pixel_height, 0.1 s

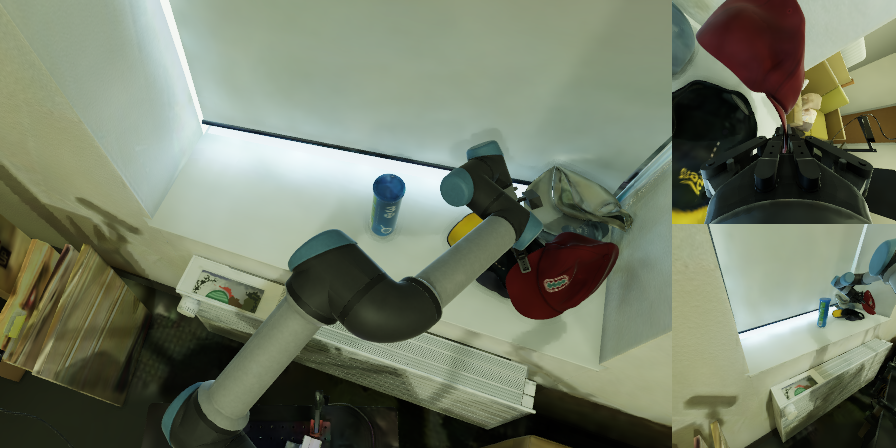R 447 1107 465, 38 56 -73, -18 -74 -65, 4. Camera 1257, 0 89 46, 100 0 0

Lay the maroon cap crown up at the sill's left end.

R516255164504493500496
